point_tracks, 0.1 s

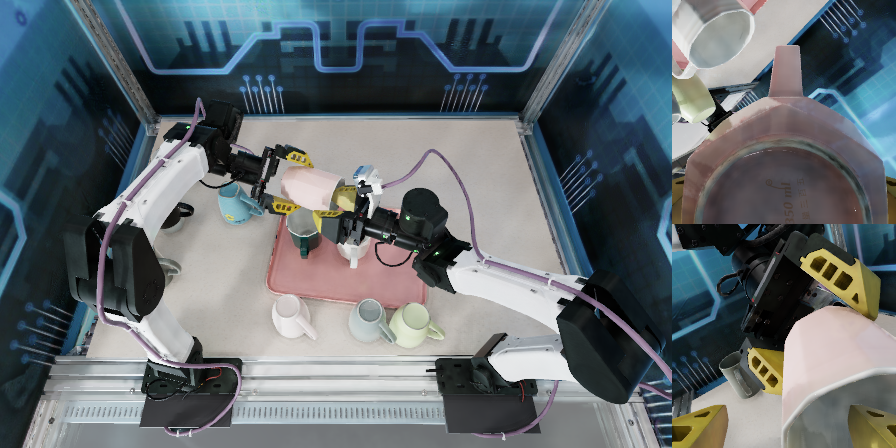R -19 -33 701, -91 -32 25, 40 -57 72, 61. L -67 -75 734, 92 26 28, 32 -93 -20, 77. Camera 850, -1 -50 -87
0: (386.5, 226.8, 0.671)
1: (316.4, 218.2, 0.672)
2: (334.3, 195.1, 0.730)
10: (241.1, 166.8, 0.700)
11: (309.7, 161.8, 0.725)
12: (294.5, 208.7, 0.744)

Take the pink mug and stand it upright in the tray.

0: (380.0, 225.2, 0.674)
1: (310.4, 216.1, 0.675)
2: (328.9, 192.8, 0.732)
10: (241.1, 166.8, 0.700)
11: (307.7, 167.9, 0.727)
12: (296.3, 202.9, 0.741)
